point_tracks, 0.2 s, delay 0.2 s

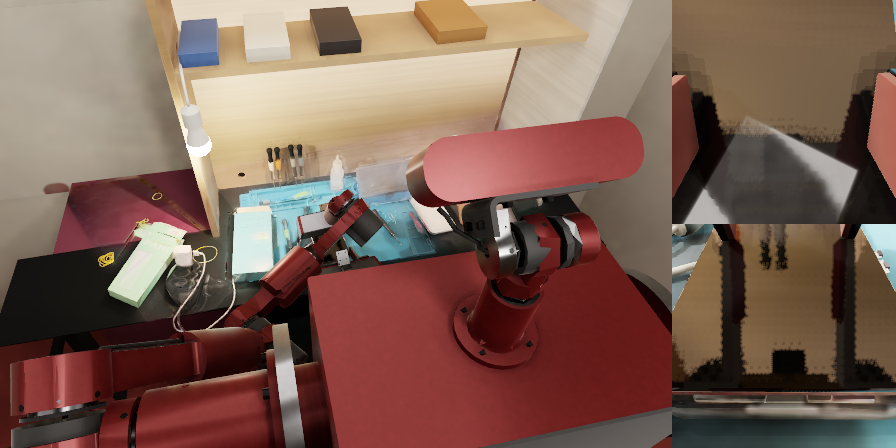R -1 82 1199, -27 -40 88, 96 -21 20, 78. L -25 16 1246, -12 21 97, 96 -22 17, 51. Camera 962, 0 -68 -74
0: (349.8, 280.8, 1.094)
1: (316.8, 261.1, 1.189)
2: (354.2, 252.3, 1.209)
10: (331.9, 220.1, 1.130)
11: (339.5, 227.4, 1.253)
12: (313.3, 233.4, 1.240)

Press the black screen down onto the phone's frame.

0: (349.9, 280.8, 1.094)
1: (318.0, 260.8, 1.190)
2: (353.0, 252.6, 1.208)
10: (331.8, 221.0, 1.132)
11: (339.4, 228.0, 1.255)
12: (313.2, 234.0, 1.242)
